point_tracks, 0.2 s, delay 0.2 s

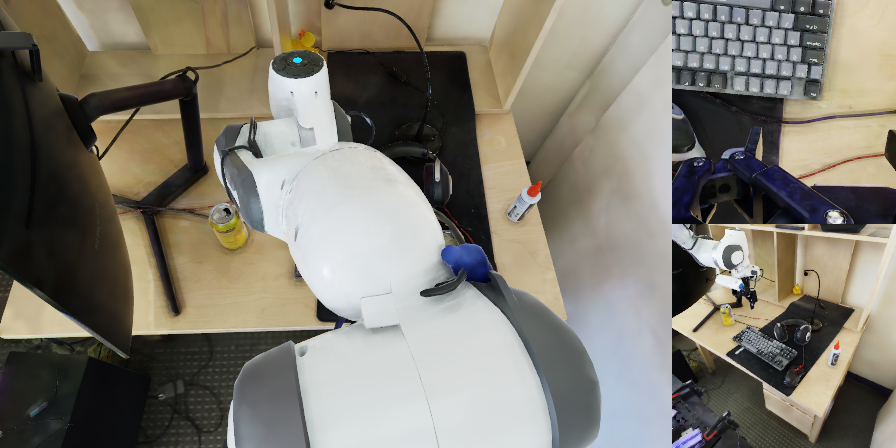R -60 -54 872, -3 46 89, -100 1 -4, 89. Camera 936, 0 -45 -89
0: (303.9, 162.4, 0.765)
1: (333.2, 197.0, 0.874)
2: (279.0, 197.6, 0.870)

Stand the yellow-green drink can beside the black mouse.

0: (270.4, 159.5, 0.769)
1: (305.3, 194.3, 0.876)
2: (251.4, 194.2, 0.876)
